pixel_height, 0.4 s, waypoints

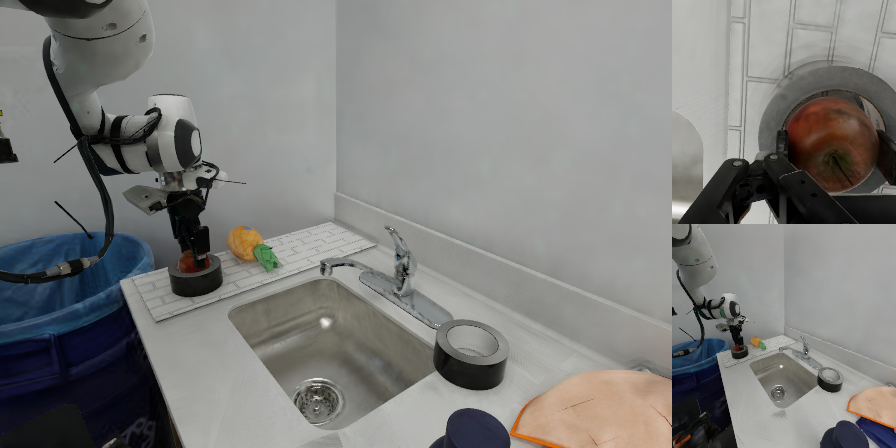R -316 388 760, 0 100 -2, -68 1 73, 63. Camera 455, 0 37 93, 100 1 0

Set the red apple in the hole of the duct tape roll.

R194263062502501499460
